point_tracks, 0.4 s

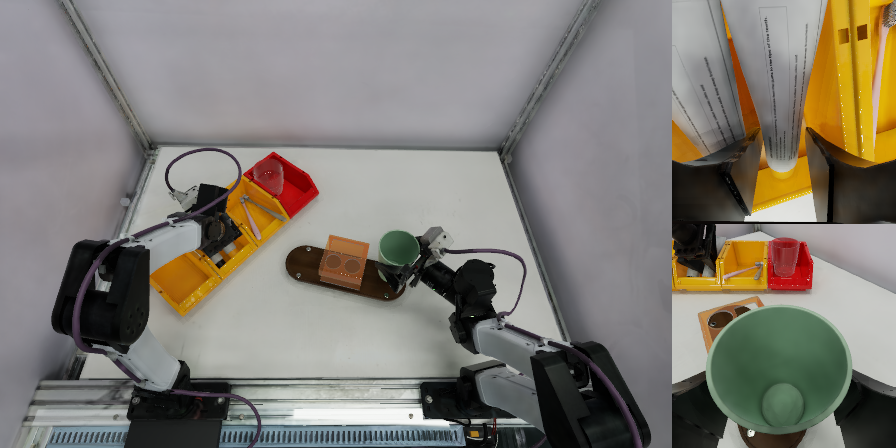R 126 64 819, -74 -56 37, 67 -63 40, 83. L -291 43 952, -23 2 97, 78 -59 19, 40. Camera 862, 3 -55 -83
0: (436.9, 285.6, 0.775)
1: (377.6, 267.9, 0.798)
2: (405.4, 237.7, 0.839)
10: (221.2, 241.9, 0.836)
11: (234.5, 233.6, 0.958)
12: (215.0, 247.4, 0.947)

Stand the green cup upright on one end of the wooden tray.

0: (431.3, 291.8, 0.791)
1: (376.2, 270.8, 0.822)
2: (399.6, 247.5, 0.858)
10: (221.2, 242.1, 0.836)
11: (234.4, 233.7, 0.958)
12: (215.0, 247.5, 0.947)
